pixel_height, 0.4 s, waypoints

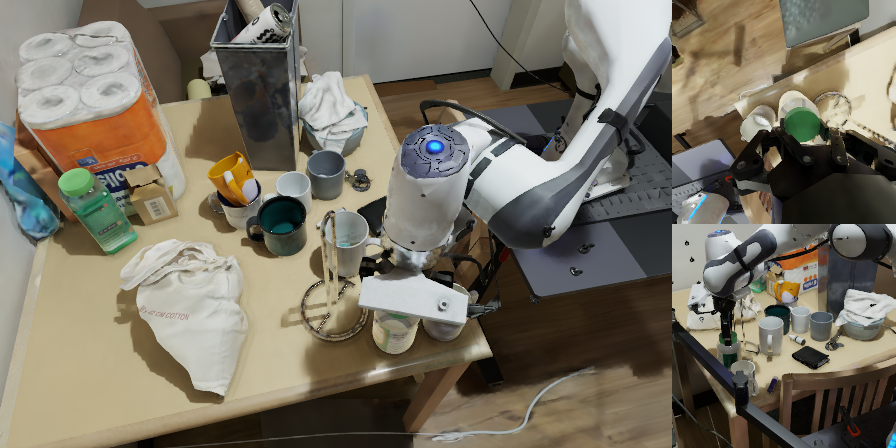R 99 658 324, 0 100 -1, -98 1 20, 59. Camera 802, -1 81 59, 100 1 0

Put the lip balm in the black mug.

R401296151501524500524
